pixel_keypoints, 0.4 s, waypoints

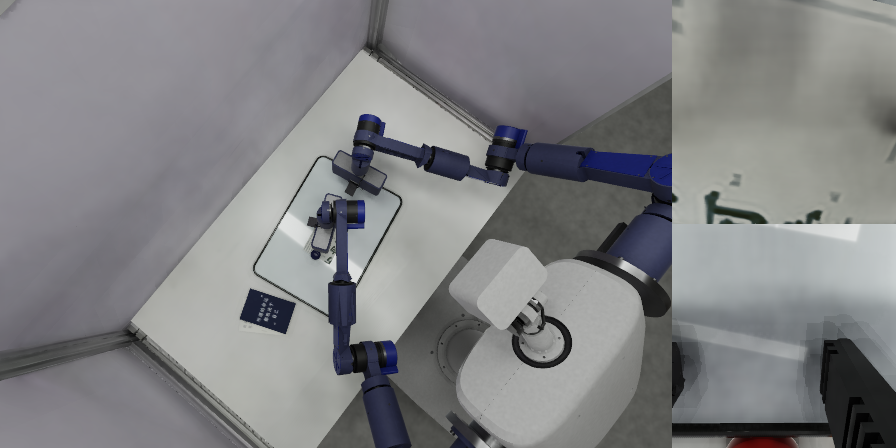R 63 -123 1288, 0 15 99, -87 -48 7, 38. L -24 17 1265, 0 16 99, 27 -95 15, 71. Camera 1277, 0 -15 -99

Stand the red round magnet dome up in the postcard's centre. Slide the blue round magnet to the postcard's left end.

R530404486534428487519416487 L481525471486515473480548476
